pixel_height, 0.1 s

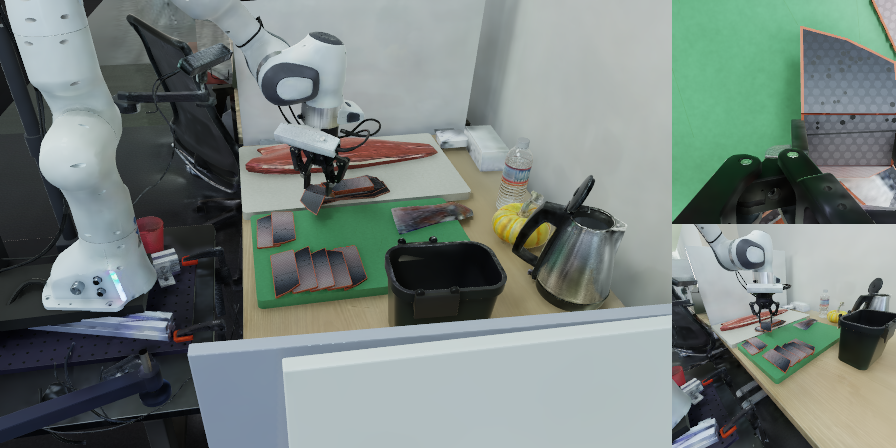R -40 645 1066, -7 100 1, -90 -7 42, 52. Camera 741, 0 57 82, 100 0 0

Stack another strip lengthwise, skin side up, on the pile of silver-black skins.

R325180102499519498460
